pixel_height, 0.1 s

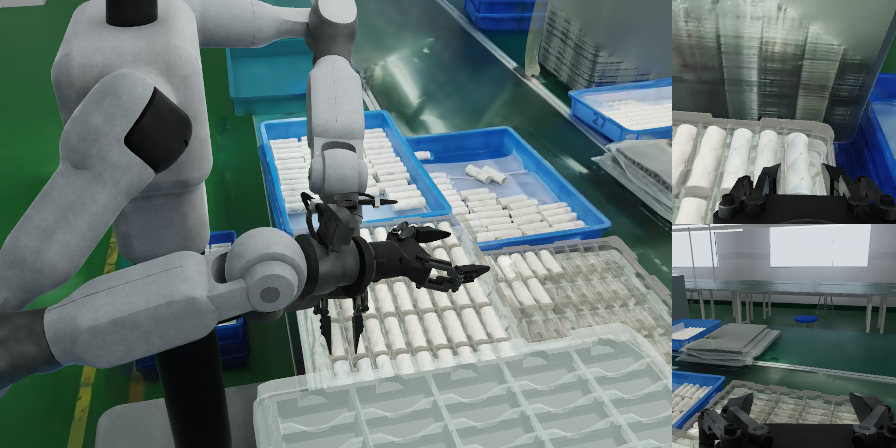R 182 546 726, 86 23 45, 46 0 -89, 89. L 12 737 732, 5 61 -79, -98 -11 -15, 40. Camera 926, 0 57 82, 100 0 0

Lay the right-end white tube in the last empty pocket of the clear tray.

L342329204500500499530
